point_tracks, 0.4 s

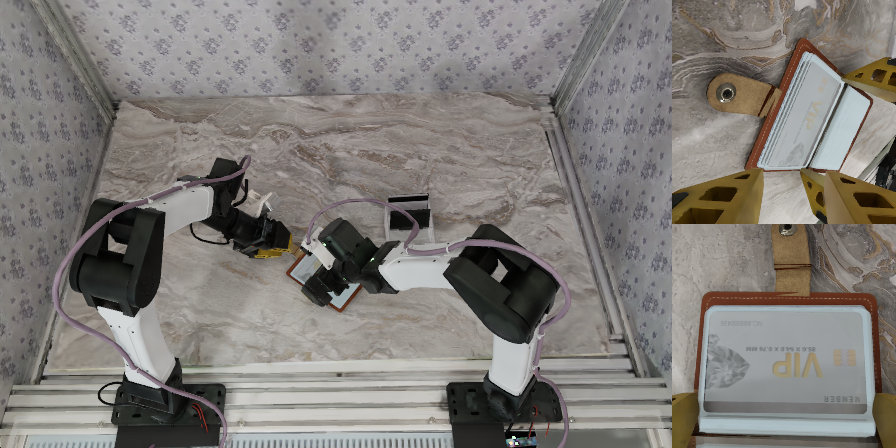R -22 97 1040, -45 11 89, 60 -70 39, 91. L -110 53 1020, 70 44 56, 71 -29 -65, 29. Camera 970, -1 -50 -87
0: (352.6, 268.7, 0.933)
1: (308.9, 290.5, 1.018)
2: (341.0, 251.5, 1.061)
10: (235.0, 224.1, 0.952)
11: (290.2, 246.7, 1.004)
12: (275.1, 252.8, 1.036)

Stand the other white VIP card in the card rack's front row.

0: (353.7, 269.2, 0.934)
1: (311.5, 289.1, 1.021)
2: (340.6, 253.7, 1.060)
10: (235.0, 224.1, 0.953)
11: (290.1, 246.8, 1.005)
12: (275.3, 252.8, 1.036)
